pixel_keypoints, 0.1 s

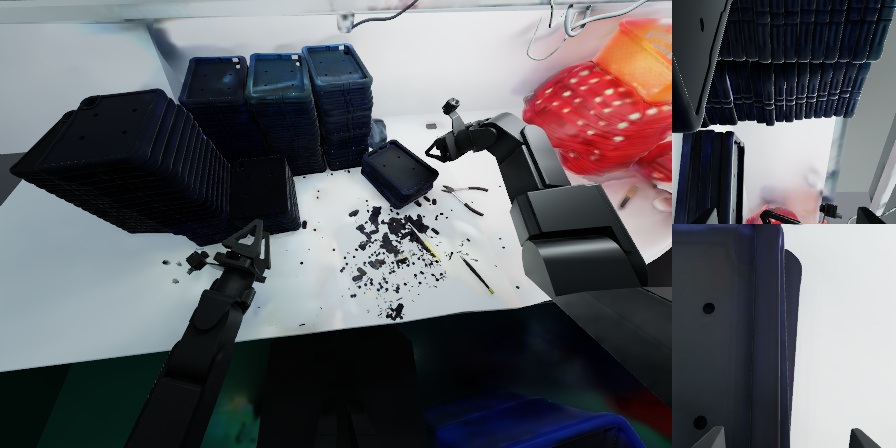R 288 -218 626, -38 -8 92, 81 -51 29, 44. L -155 15 439, 24 -84 50, 1 -51 -86, 49. Base. Camera 566, 0 -50 -86

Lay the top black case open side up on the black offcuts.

R624373544579396534596382538 L398596500420496493430523506 B500500500
